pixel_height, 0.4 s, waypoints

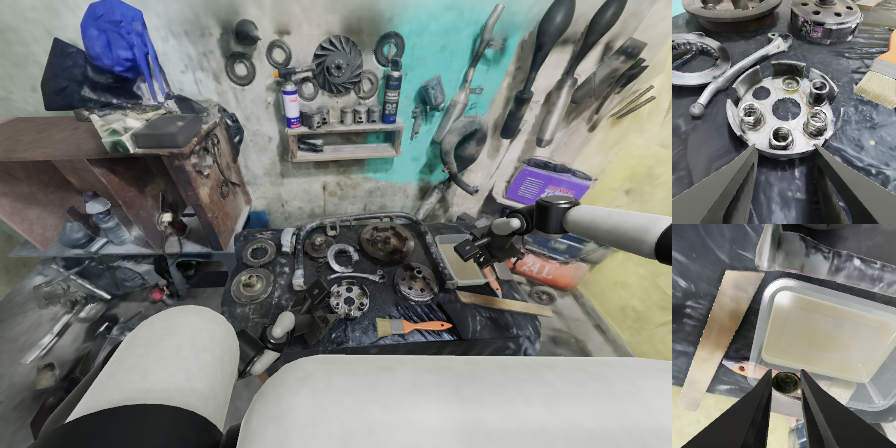R 392 562 416, 0 100 0, -34 0 94, 23. L -11 617 309, 70 51 50, 58 0 -82, 46. Base. Camera 634, 0 70 71, 100 0 0

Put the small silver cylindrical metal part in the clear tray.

R480265061500501499494 L332310016500500500494 B500500500
